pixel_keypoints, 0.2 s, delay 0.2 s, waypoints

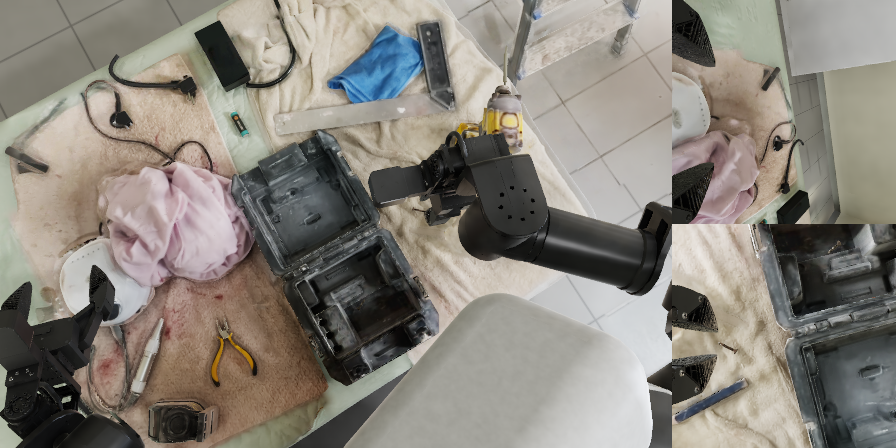R 152 -30 1040, -10 20 97, -22 -96 18, 22. L -402 69 910, -21 -69 70, 97 -25 4, 92. Camera 1076, 0 -19 -98

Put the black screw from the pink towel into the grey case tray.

R606443501591487501586456501
